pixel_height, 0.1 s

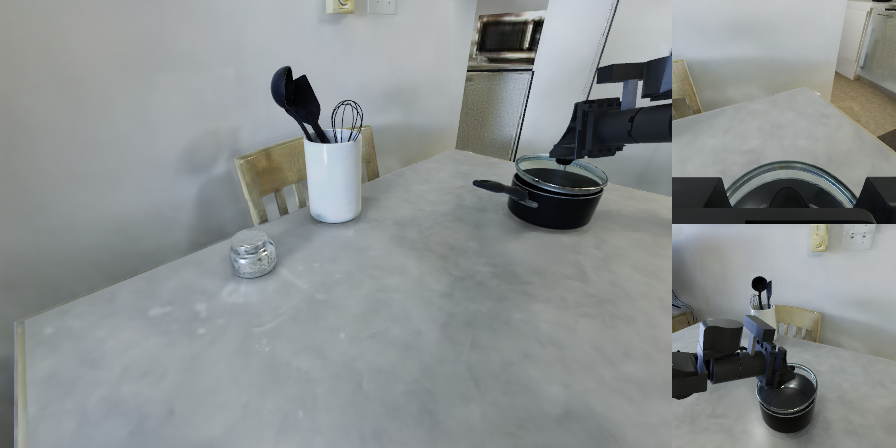R 452 222 646, -25 29 92, 97 1 26, 32. Camera 360, -2 50 87, 100 4 0

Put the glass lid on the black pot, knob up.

R561157130499500499468
